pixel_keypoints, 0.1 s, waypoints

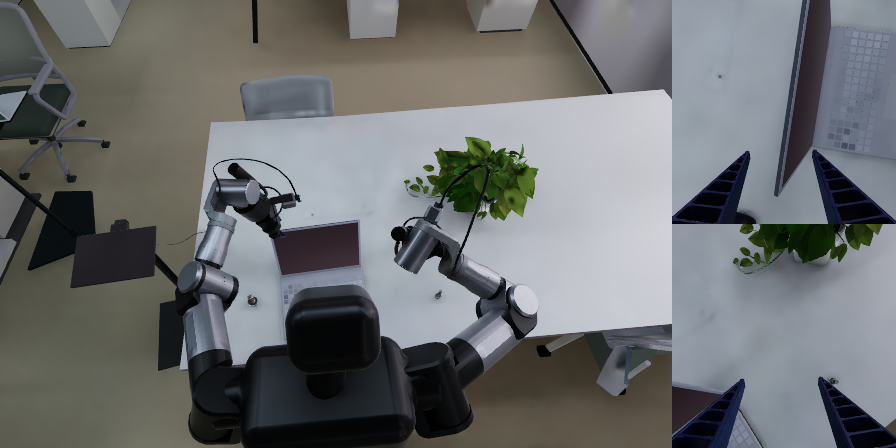R 267 51 1172, 27 -6 96, 88 43 -22, 72. L -180 12 1269, 38 34 86, 30 83 -46, 63. Camera 1334, -3 -53 -85

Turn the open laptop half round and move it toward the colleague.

R572524508562508508592533503 L428492512450524514445497509
